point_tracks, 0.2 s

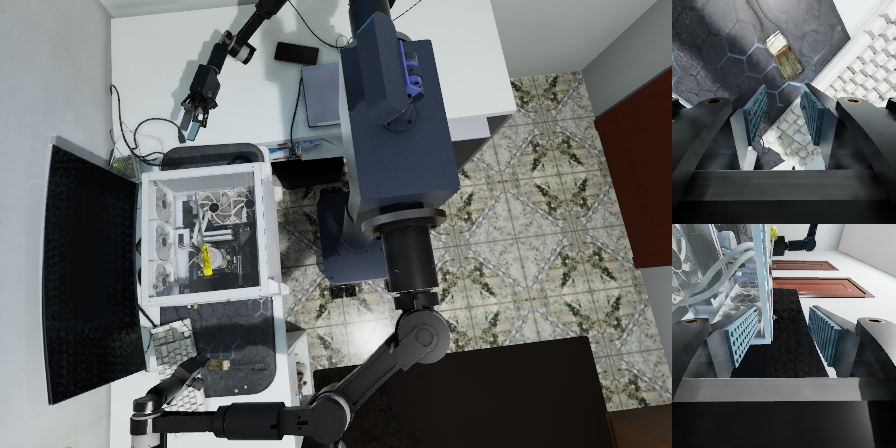R -443 -276 1072, -24 93 -26, 2 -26 -96, 48. L -412 431 1084, -7 17 98, -58 79 -18, 32. Camera 1271, 0 -21 -98
0: (201.5, 98.0, 1.103)
1: (192.1, 137.5, 1.105)
2: (183.5, 125.9, 1.039)
10: (186.2, 376.1, 0.966)
11: (194.3, 373.7, 1.080)
12: (205.4, 359.0, 1.089)

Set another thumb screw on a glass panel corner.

0: (201.5, 98.0, 1.103)
1: (192.2, 137.7, 1.106)
2: (183.3, 125.7, 1.038)
10: (203.8, 392.4, 1.000)
11: (213.2, 390.4, 1.113)
12: (220.1, 373.1, 1.123)
